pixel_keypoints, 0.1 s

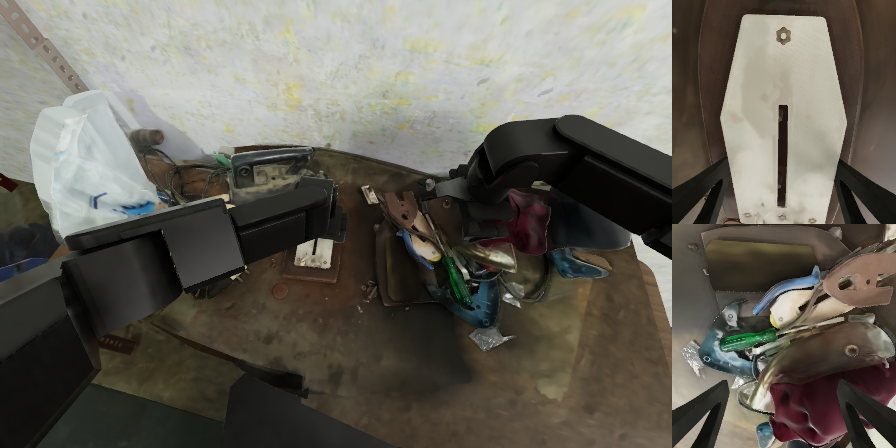R 230 -9 540, -1 49 87, 0 -87 49, 85. L -45 28 679, -6 48 88, 99 12 0, 79. Base. Camera 633, 1 -50 -87

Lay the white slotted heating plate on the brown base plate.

R657430500633529503620459498 L480477501499521501459514501 B500500500
